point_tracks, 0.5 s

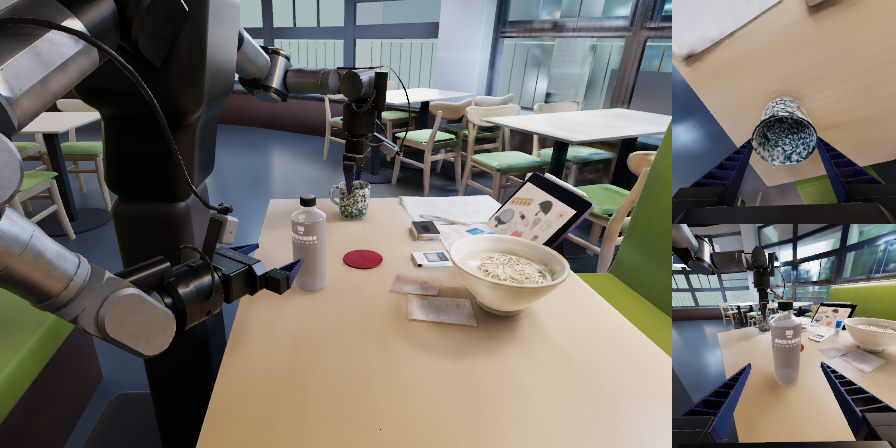R -107 53 782, 55 -33 77, 83 22 -51, 103. L 51 -103 1218, -1 92 39, -28 37 -88, 89. Camera 468, 0 -92 -39
0: (226.6, 282.2, 0.690)
1: (251.2, 245.1, 0.813)
2: (303.7, 262.4, 0.751)
10: (355.1, 144.7, 1.171)
11: (349.2, 193.3, 1.169)
12: (358.6, 181.6, 1.266)

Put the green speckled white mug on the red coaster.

0: (226.7, 282.2, 0.690)
1: (251.3, 245.1, 0.813)
2: (303.7, 262.4, 0.750)
10: (358.6, 138.4, 1.083)
11: (362.8, 188.3, 1.100)
12: (352.9, 180.9, 1.159)
